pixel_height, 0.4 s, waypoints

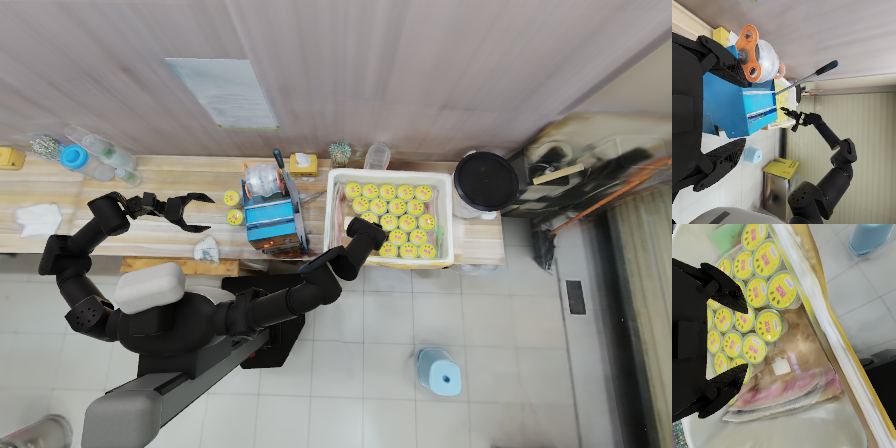R 159 1227 249, 11 95 28, -89 -3 45, 92. L -473 988 260, 95 31 -5, -5 0 -100, 92. Camera 1456, -1 98 22, 100 1 0

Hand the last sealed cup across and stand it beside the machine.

R377237193496484498500 L215215468500500500499
